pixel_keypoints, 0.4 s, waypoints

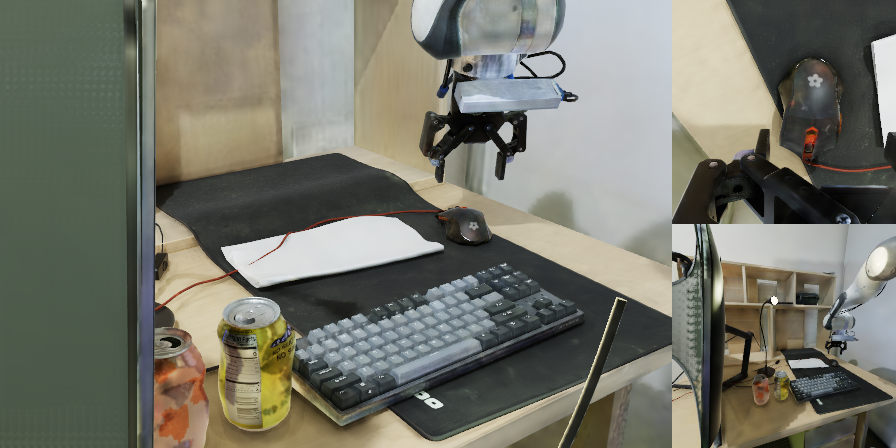R 195 -64 1224, -2 87 49, -99 6 -14, 88. Camera 484, 0 -93 -37

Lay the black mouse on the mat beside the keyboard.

R639361517667469516596475515
